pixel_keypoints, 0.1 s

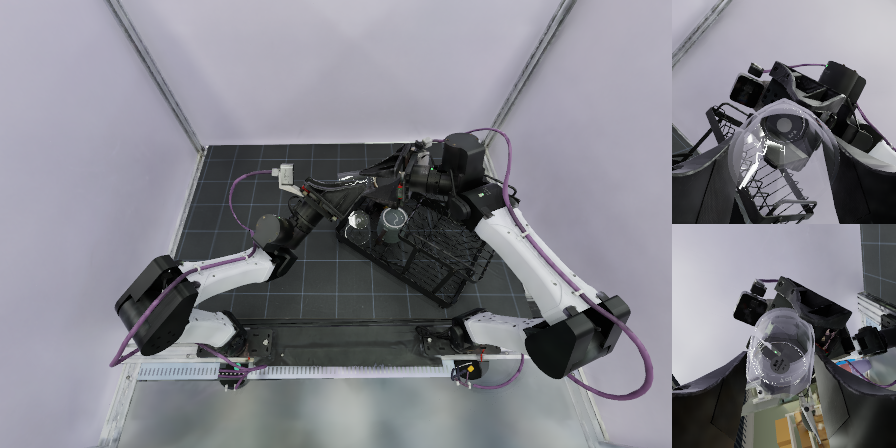R 67 -90 612, -90 -19 38, 15 70 70, 51. L 42 -83 613, 66 -74 -15, 8 27 -96, 62. Camera 856, -2 -50 -87

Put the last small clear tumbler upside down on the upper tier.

R588450500531429524531446478 L483504500523448481516438517
